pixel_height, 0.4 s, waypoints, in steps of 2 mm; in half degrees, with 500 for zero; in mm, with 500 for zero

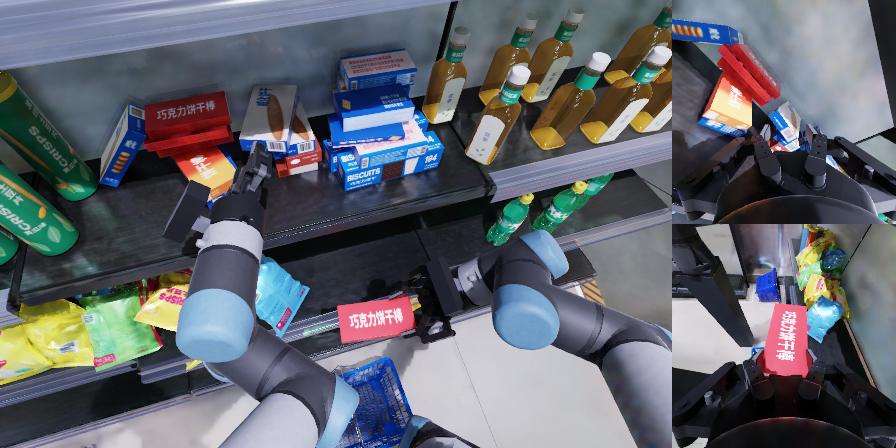R 132 703 233, -66 75 -9, -23 -8 97, 64. L -135 437 388, -3 18 98, 57 -80 16, 56. Camera 1631, 0 85 53, 100 0 0

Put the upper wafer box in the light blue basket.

R412349372495492490490 L249164597500500500501
